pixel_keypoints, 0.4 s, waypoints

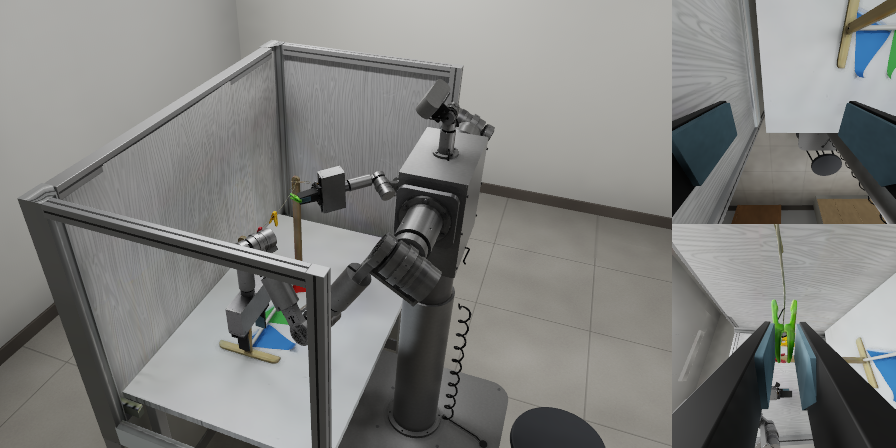R -114 -88 1993, -93 27 -25, 4 76 65, 14. L -225 298 1596, 0 82 57, 37 -53 77, 82. Camera 1484, 0 -83 -56

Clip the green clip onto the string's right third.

R498446501465456503466464500 L414615500426646500408684500
